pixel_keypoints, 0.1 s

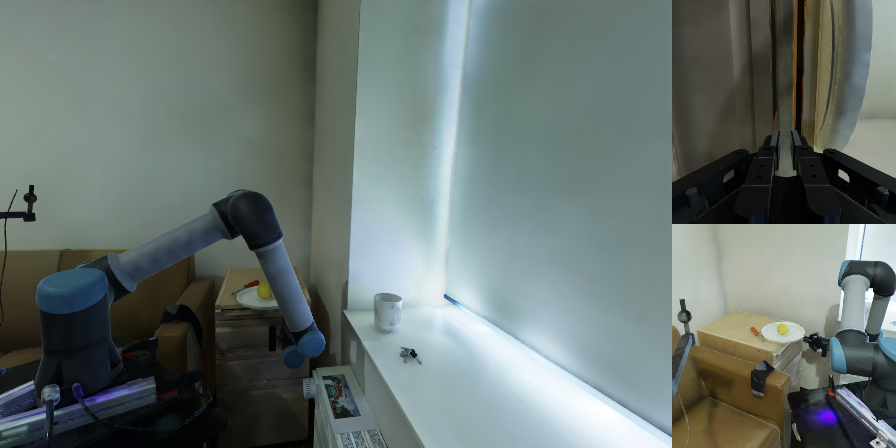R -193 384 1318, -21 -13 97, 2 -99 -12, 12. Camera 549, 2 -99 -13

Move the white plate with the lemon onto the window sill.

R455664488452650490452635488
